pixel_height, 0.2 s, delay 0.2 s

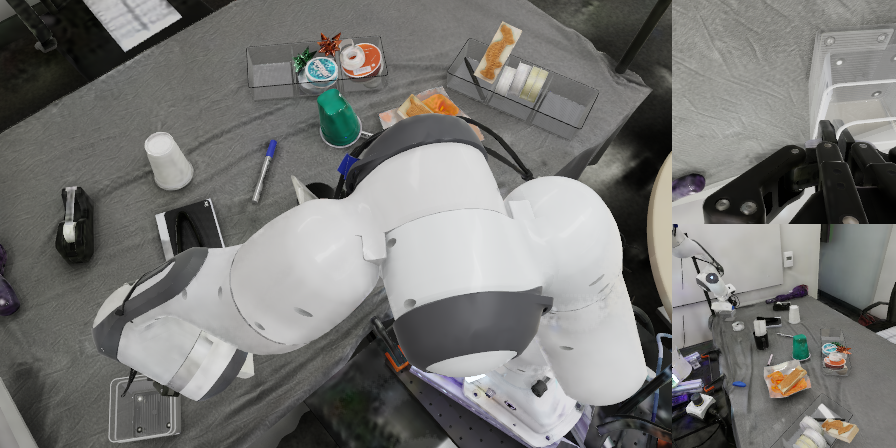R -314 947 196, -55 81 -19, 14 -13 -98, 3. Camera 1055, -1 89 45, 100 1 0

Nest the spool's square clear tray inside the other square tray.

R154375101500499501498
